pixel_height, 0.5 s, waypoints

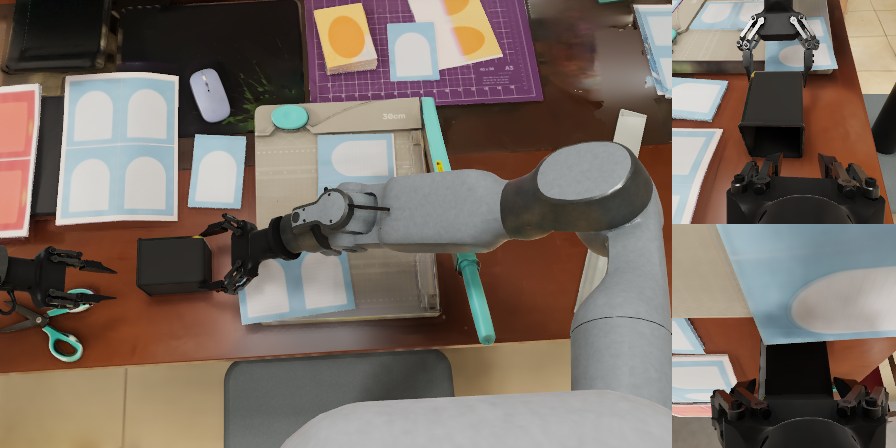R -228 1026 267, -84 55 -6, 7 0 -100, 89. L -368 999 221, 68 73 5, 7 0 -100, 43. Camera 1088, 0 95 31, 100 0 0

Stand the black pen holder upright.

R216254100500500500501 L151291041499499499499
